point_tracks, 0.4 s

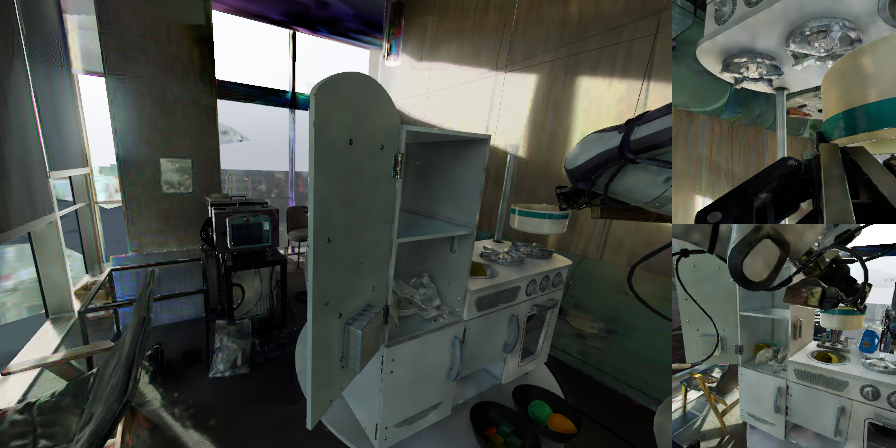R 582 -42 687, 12 36 93, -98 -9 16, 5. Camera 759, 3 -97 -23
0: (602.8, 184.3, 0.575)
1: (570.7, 207.9, 0.685)
2: (559.5, 207.1, 0.689)

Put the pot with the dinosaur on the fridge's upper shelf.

0: (615.8, 180.1, 0.517)
1: (573.1, 207.0, 0.628)
2: (563.9, 206.3, 0.629)
